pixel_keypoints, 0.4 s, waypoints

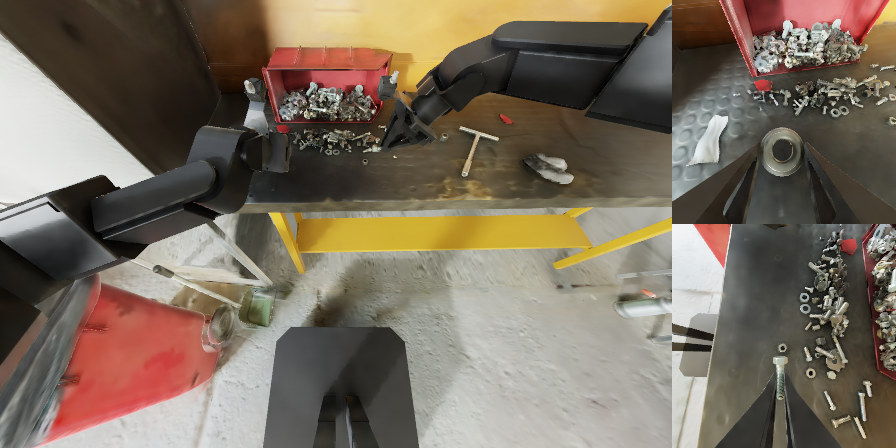R 110 -172 467, -57 42 71, -5 -87 49, 8. L -126 -160 455, 14 -34 93, 98 17 -9, 49. Base. Camera 371, 0 -50 -87

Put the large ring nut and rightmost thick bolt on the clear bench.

R596340449544406473544396465 L410418495453416497429409497
